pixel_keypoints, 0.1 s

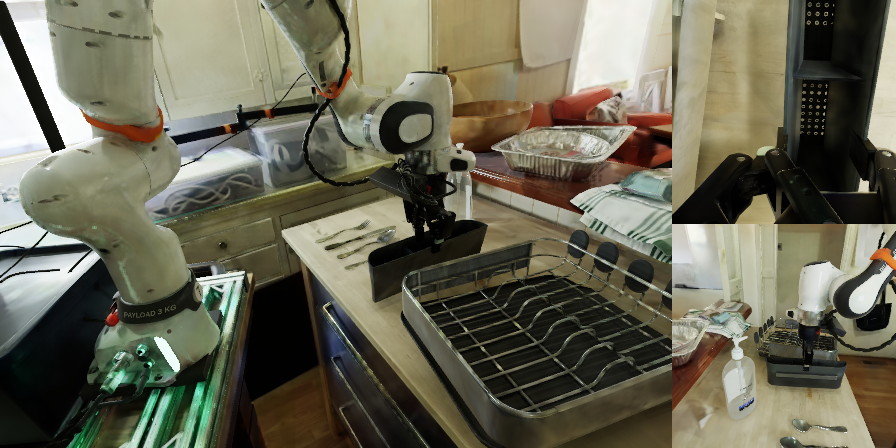R 199 43 788, 10 90 42, -45 -33 83, 50. Camera 509, -11 -90 -43

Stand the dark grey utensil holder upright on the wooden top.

R591459508596538527588531485
